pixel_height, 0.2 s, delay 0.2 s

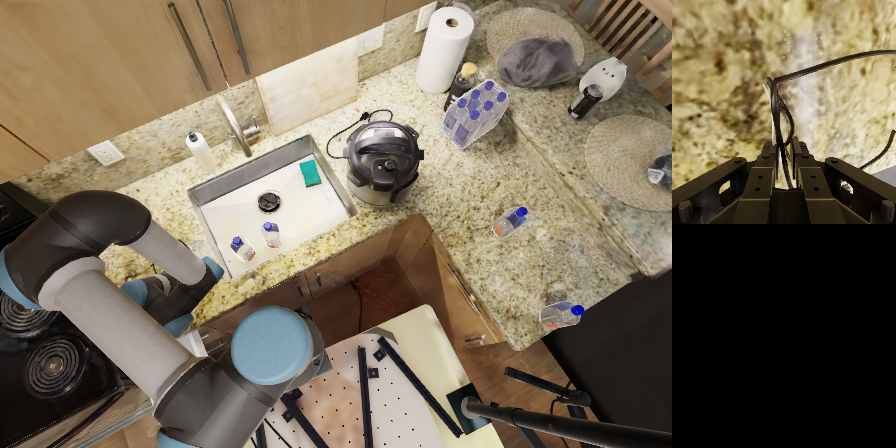R -508 1273 292, 7 93 36, -38 -31 87, 11. Camera 1458, 0 93 36, 100 0 0

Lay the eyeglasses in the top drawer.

R179277223500503500490
